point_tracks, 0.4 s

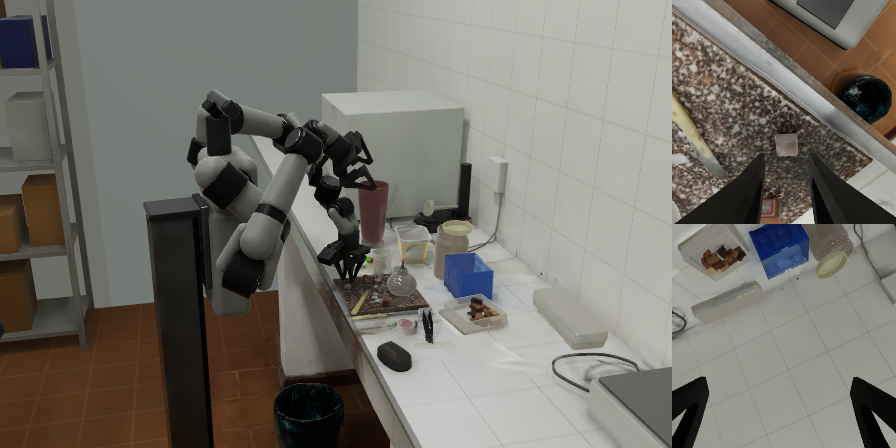R 78 -117 1577, 70 48 53, -6 -70 71, 89. L 33 144 1850, -1 94 35, -79 -22 58, 28. Camera 814, 0 -94 -34
0: (332.9, 145.0, 1.514)
1: (372.1, 188.9, 1.538)
2: (367.6, 158.2, 1.616)
10: (348.9, 235.8, 1.808)
11: (341.1, 274.9, 1.863)
12: (355.2, 279.6, 1.836)

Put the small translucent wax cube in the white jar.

10: (348.2, 239.5, 1.810)
11: (340.3, 278.6, 1.865)
12: (354.5, 283.2, 1.839)
